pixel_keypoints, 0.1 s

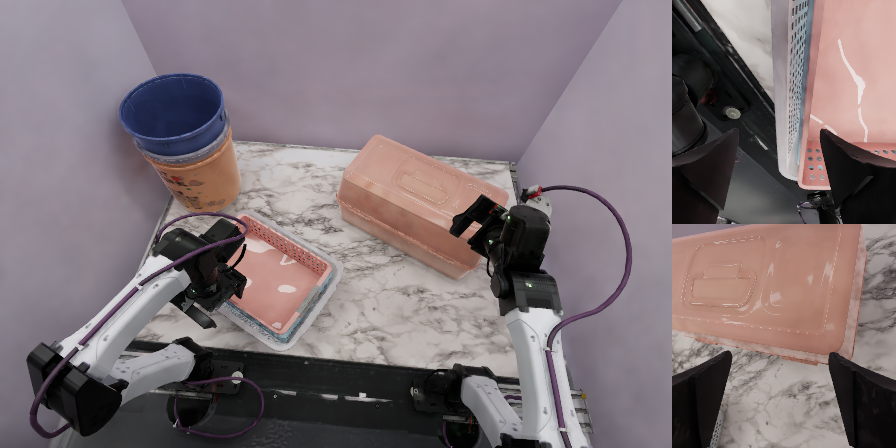R 307 9 791, 13 -49 86, 86 48 15, 90. L -251 187 809, -18 48 86, 54 -68 49, 78. Camera 939, 2 -54 -84

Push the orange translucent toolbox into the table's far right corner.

R652554500 L387605546406601538380648550
